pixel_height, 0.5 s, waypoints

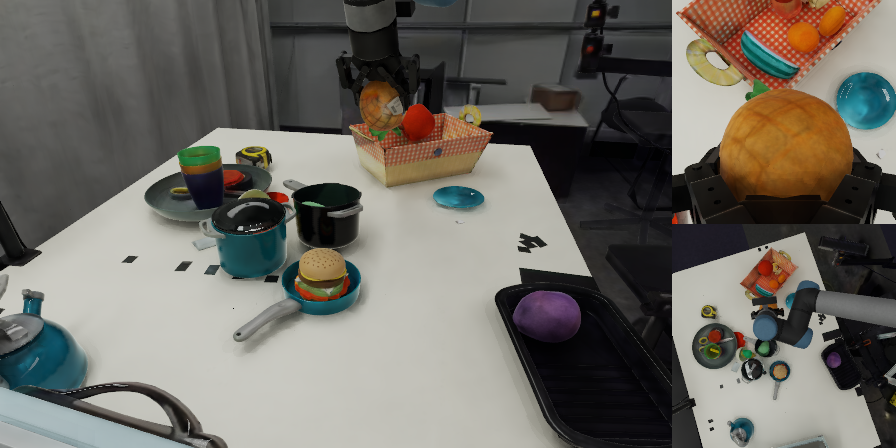R 81 198 790, 18 91 37, 91 -1 -42, 70. Camera 403, -1 49 87, 100 1 0

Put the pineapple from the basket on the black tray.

R405171172506513485460
